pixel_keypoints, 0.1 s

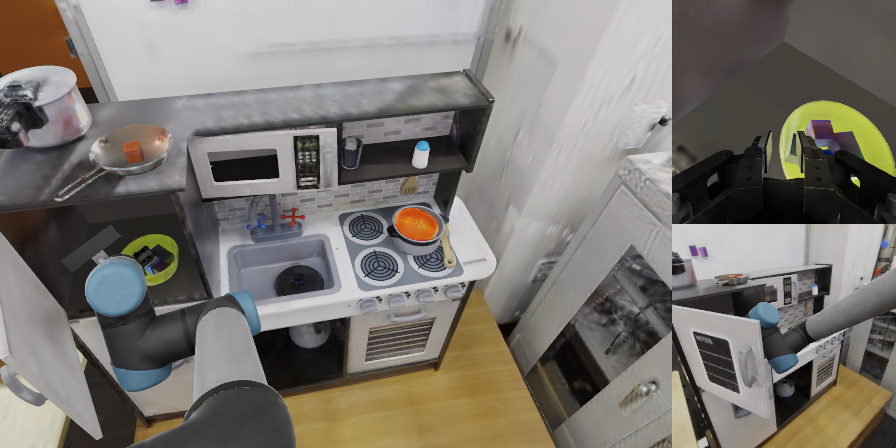R -426 91 860, -42 1 91, 70 -63 33, 24. Camera 815, 1 -69 -72

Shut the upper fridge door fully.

R286577498277581497299556499
